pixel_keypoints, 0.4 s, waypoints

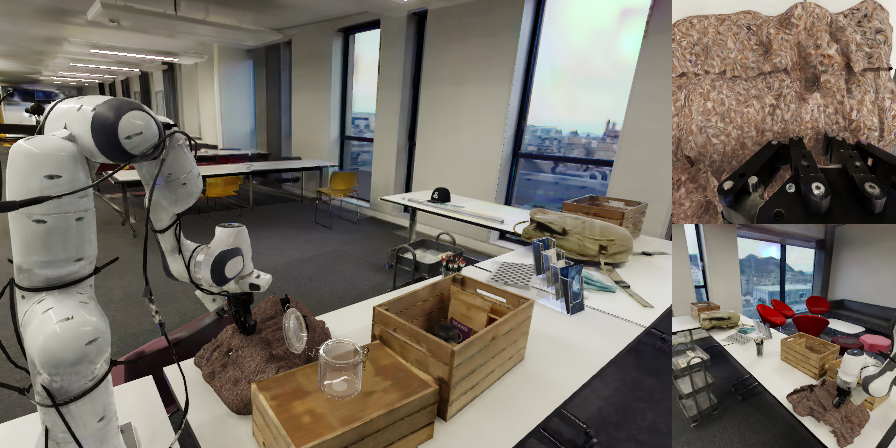R -255 327 1085, 5 95 31, -60 -22 77, 24. Camera 705, 3 -96 -26

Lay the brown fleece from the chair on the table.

R407625502416683514413677497
